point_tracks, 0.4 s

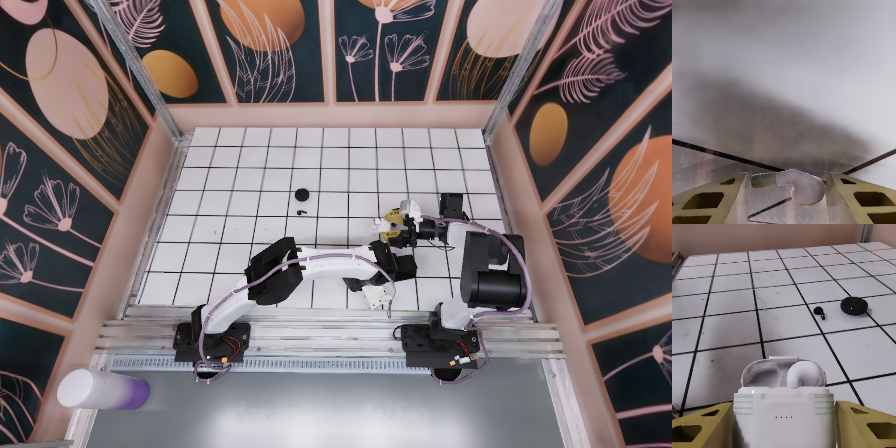R 138 8 944, -95 -7 31, 22 -84 49, 45. L 58 148 989, -21 15 97, -84 47 -26, 32. Camera 947, -2 -49 -87
0: (430.2, 229.9, 0.907)
1: (383.8, 236.8, 0.928)
2: (387.3, 217.1, 0.960)
10: (368.5, 274.2, 0.873)
11: (348.6, 279.2, 0.982)
12: (363.3, 270.2, 0.996)

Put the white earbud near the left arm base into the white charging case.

0: (430.2, 229.9, 0.907)
1: (384.2, 234.7, 0.932)
2: (386.9, 219.2, 0.956)
10: (339.3, 250.2, 0.844)
11: (334.7, 268.0, 0.951)
12: (347.3, 256.7, 0.961)
